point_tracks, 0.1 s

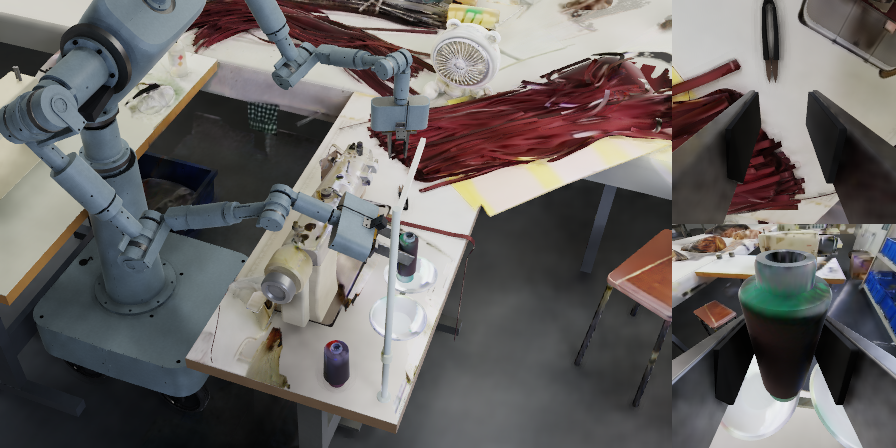R 158 58 1848, 90 40 18, -16 69 -71, 44. L 174 -205 2380, 0 73 68, -100 4 -5, 36. Camera 1620, 0 -73 -69
0: (359.1, 228.7, 1.826)
1: (409.1, 240.2, 1.870)
2: (406.1, 260.7, 1.825)
10: (399.5, 117.3, 2.298)
11: (387.5, 152.2, 2.378)
12: (406.9, 151.5, 2.381)

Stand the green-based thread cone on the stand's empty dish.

0: (362.6, 225.0, 1.856)
1: (411.3, 235.9, 1.901)
2: (409.7, 254.2, 1.860)
10: (399.5, 117.3, 2.298)
11: (387.5, 152.2, 2.378)
12: (407.0, 151.5, 2.381)
